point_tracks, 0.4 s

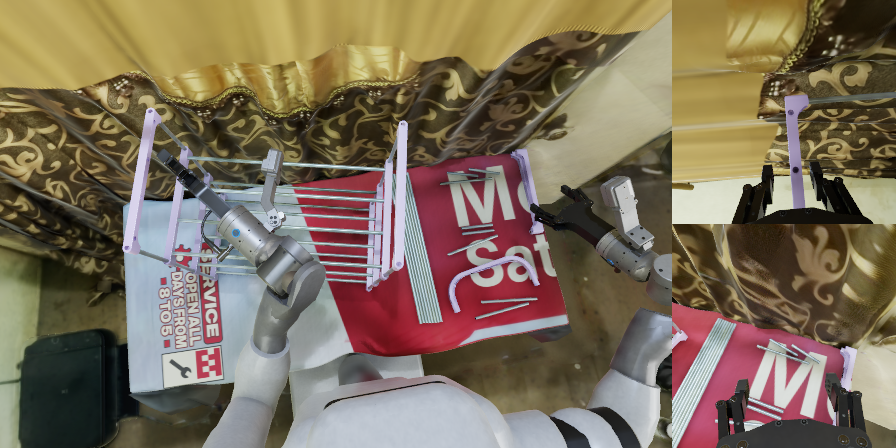R 451 -52 868, -40 -58 71, 87 -49 10, 72. L -271 -102 676, -74 -66 14, -1 21 98, 36. Camera 1136, 0 -22 -98
0: (599.5, 233.4, 0.783)
1: (532.5, 210.1, 0.863)
2: (568.4, 188.9, 0.872)
10: (222.2, 209.5, 0.660)
11: (176.8, 167.7, 0.704)
12: (163.8, 155.5, 0.649)

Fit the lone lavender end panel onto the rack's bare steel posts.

10: (225.7, 209.2, 0.660)
11: (180.4, 167.5, 0.704)
12: (167.4, 155.0, 0.649)
